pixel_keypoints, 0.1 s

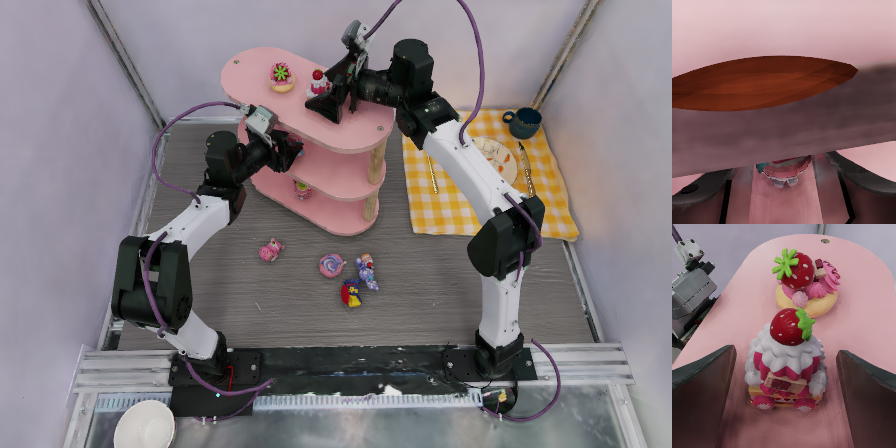R -35 -268 803, -94 -27 18, 33 -84 44, 73. L -101 -193 928, 66 -64 40, 75 57 -33, 41. Camera 955, -1 -50 -87

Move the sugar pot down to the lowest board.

R540319502474325500491275504 L418420500460377507453372493
